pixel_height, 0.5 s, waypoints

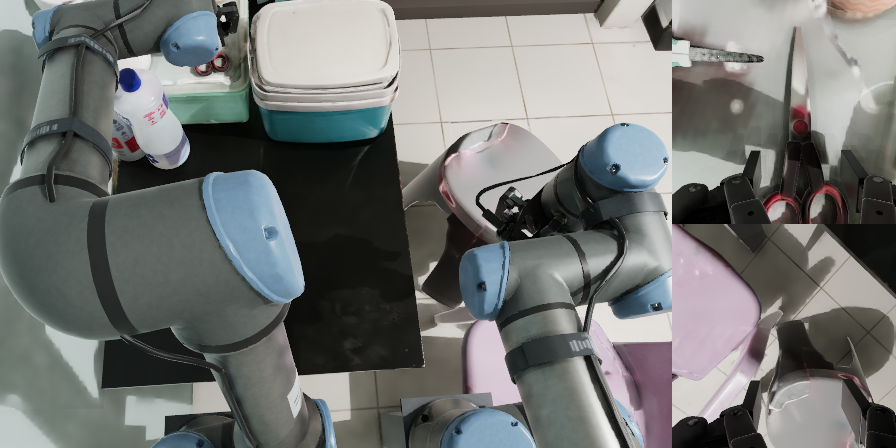R 312 787 244, 0 100 0, -72 0 69, 56. L -219 808 629, -5 98 20, 96 0 27, 56. Camera 972, 2 94 33, 100 -3 0

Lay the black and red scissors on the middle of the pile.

R521242186500500500499 L207046155500500500501
